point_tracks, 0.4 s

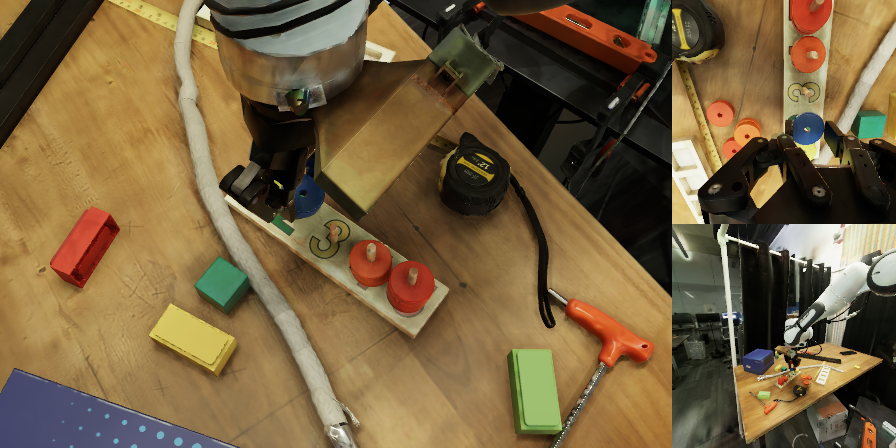R -29 -27 552, 0 46 89, -62 69 -36, 35. Camera 546, 0 -45 -89
0: (293.2, 102.5, 0.445)
1: (322.2, 169.5, 0.562)
2: (279.6, 214.4, 0.542)

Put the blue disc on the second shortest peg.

0: (289.8, 106.6, 0.461)
1: (315.3, 174.1, 0.576)
2: (282.6, 209.8, 0.560)
